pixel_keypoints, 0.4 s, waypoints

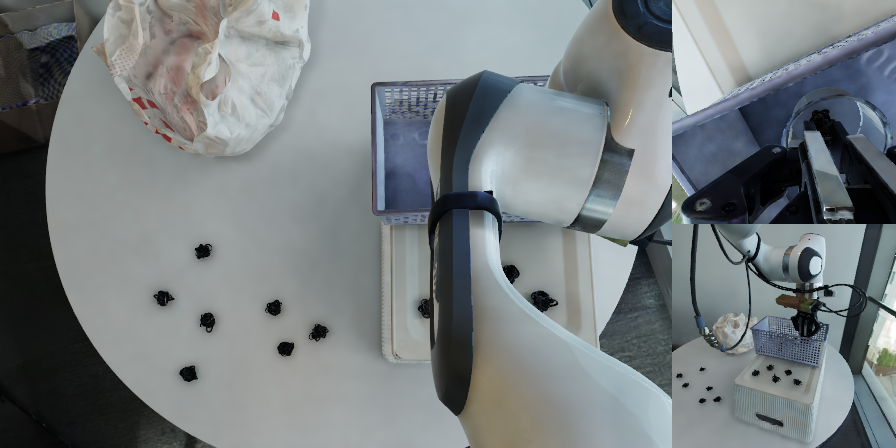R 248 -66 706, 10 21 97, -90 -40 18, 16. Camera 933, -7 -19 -98

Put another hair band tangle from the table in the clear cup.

R722361542711422536676402536
